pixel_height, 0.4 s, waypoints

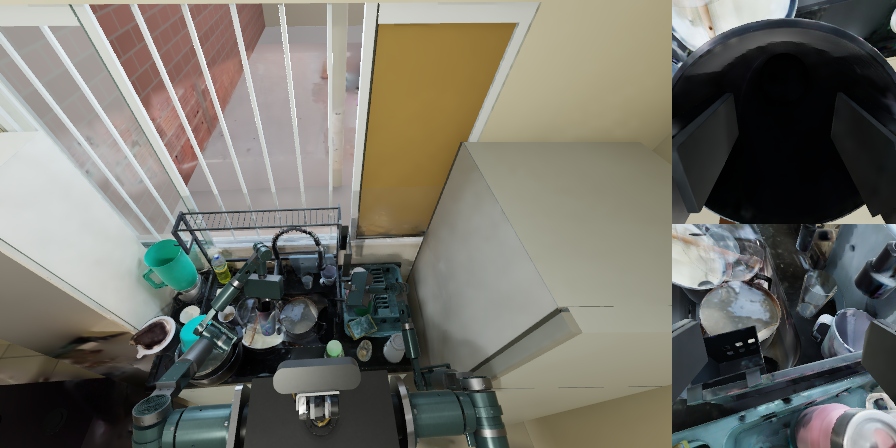R 31 1166 595, -73 62 29, 23 -18 96, 80. L -281 1110 478, 2 87 -49, 99 -10 -13, 48. Camera 1544, 1 76 65, 100 -1 0

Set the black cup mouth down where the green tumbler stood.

R340291378502499503500 L266309434500500500515
